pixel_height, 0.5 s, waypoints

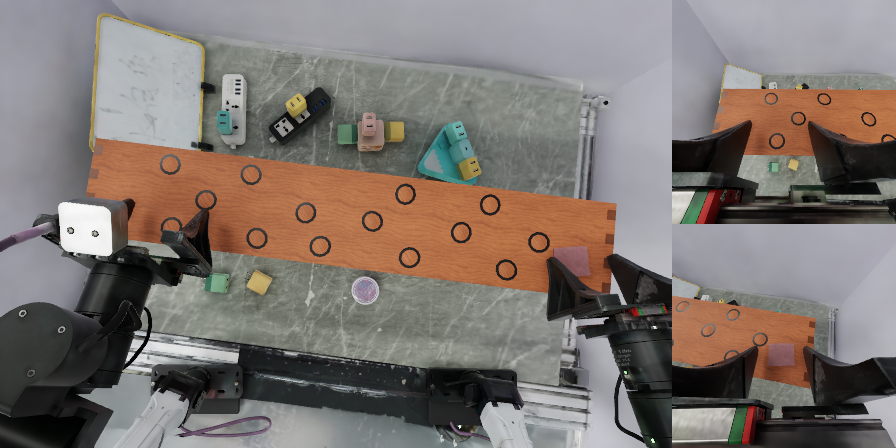R 317 451 -16, -6 35 93, 100 0 7, 75. L -208 442 47, 10 36 93, 99 1 -11, 91. Camera 853, 1 100 7, 100 -1 0

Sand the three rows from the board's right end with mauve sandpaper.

R579264385500498500486 L163212412500500500501
